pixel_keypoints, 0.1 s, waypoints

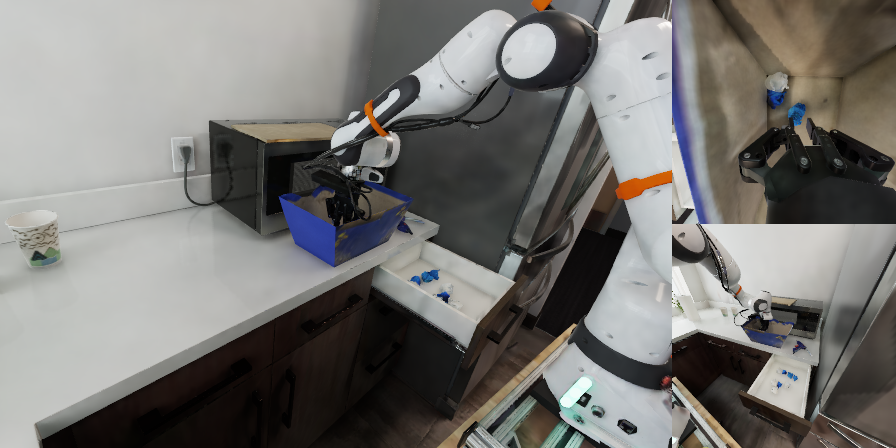R 12 23 980, -17 93 33, -74 -34 58, 28. Camera 496, 13 -90 -43

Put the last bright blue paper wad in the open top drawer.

R509455511512520501491503521
